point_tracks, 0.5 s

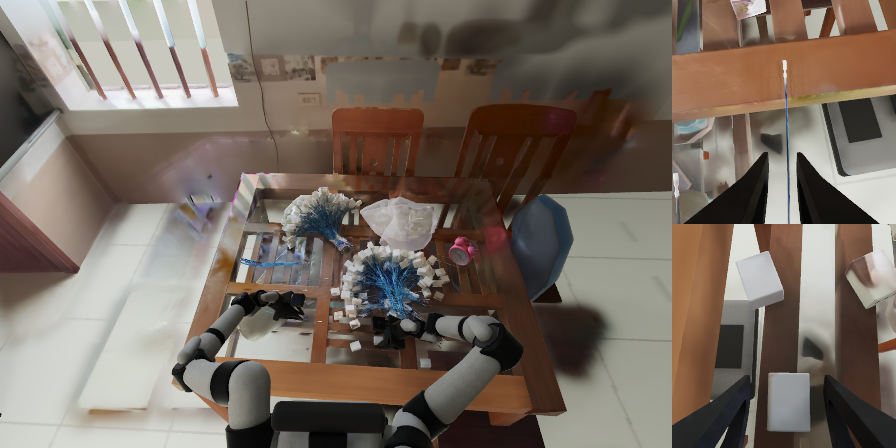R 147 403 1228, -63 50 59, 1 -75 66, 46. L -130 339 1296, 67 57 47, -19 75 -63, 17. Camera 1218, -1 -65 -76
0: (403.8, 328.4, 1.158)
1: (378.8, 349.0, 1.207)
2: (377.5, 330.7, 1.250)
10: (275.8, 301.1, 1.239)
11: (299.2, 320.9, 1.284)
12: (301.8, 311.6, 1.307)

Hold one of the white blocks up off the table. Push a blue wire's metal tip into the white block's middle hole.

0: (403.8, 328.3, 1.158)
1: (378.3, 342.5, 1.222)
2: (377.9, 336.9, 1.235)
10: (276.1, 301.9, 1.239)
11: (299.9, 319.4, 1.291)
12: (301.3, 314.5, 1.303)
